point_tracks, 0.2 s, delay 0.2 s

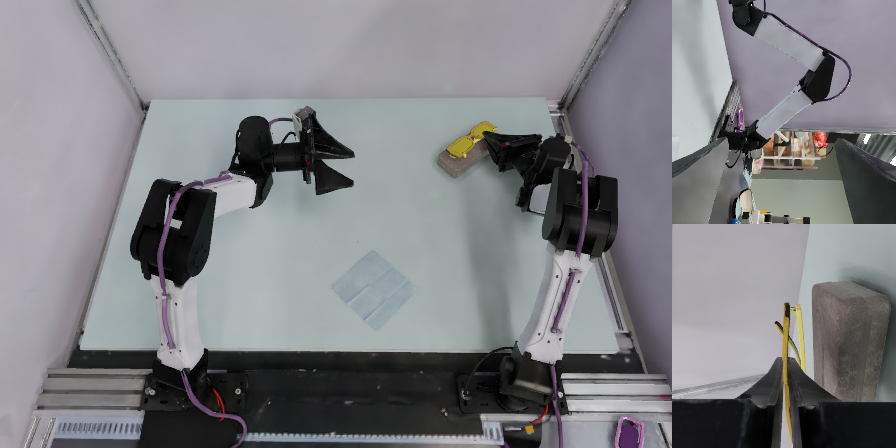R 373 -214 1124, -27 -73 63, 5 64 76, 4. L 22 -114 918, 100 -8 3, -2 -52 -86, 87. Camera 944, -2 -50 -86
0: (514.6, 168.2, 1.048)
1: (490.3, 132.1, 1.115)
2: (488.3, 140.0, 1.133)
10: (286.5, 171.3, 0.915)
11: (347.0, 149.3, 0.872)
12: (346.7, 182.8, 0.964)

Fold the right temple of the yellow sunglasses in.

0: (510.6, 170.4, 1.063)
1: (487.5, 135.4, 1.132)
2: (485.8, 141.8, 1.147)
